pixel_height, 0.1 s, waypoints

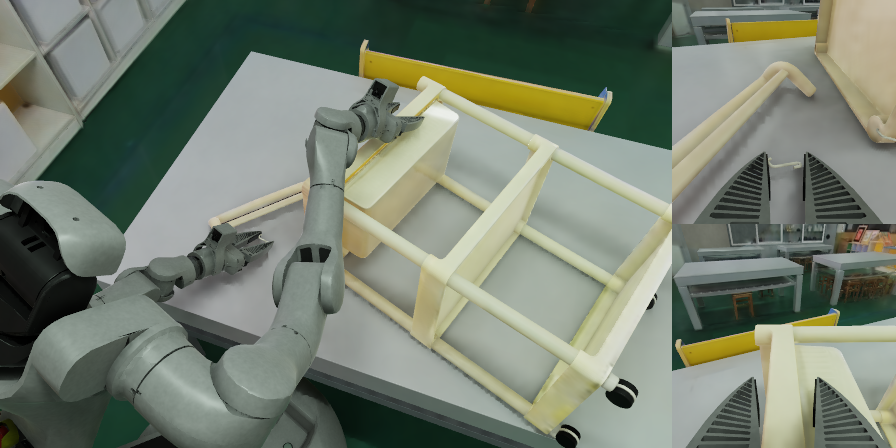R 170 905 936, 56 50 66, 76 0 -65, 63. L -205 1218 772, 57 53 63, 75 0 -66, 39. Camera 1243, 0 83 56, 100 0 0

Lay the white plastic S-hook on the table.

R407114337500500500501 L264241021500500500496
